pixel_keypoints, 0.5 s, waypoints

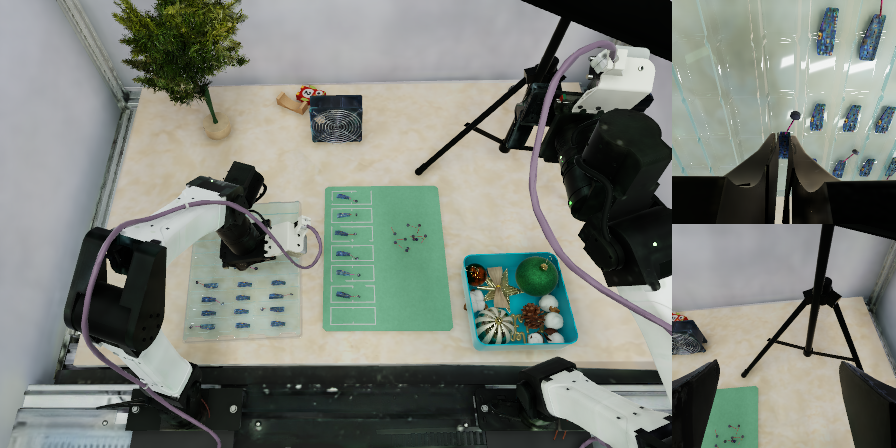R 295 -153 689, 8 -81 58, 100 8 -2, 86. L -179 78 1011, 22 48 85, 4 87 -50, 9. Camera 959, -2 -49 -87

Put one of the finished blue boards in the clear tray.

R735431500 L384521511409570511409554508
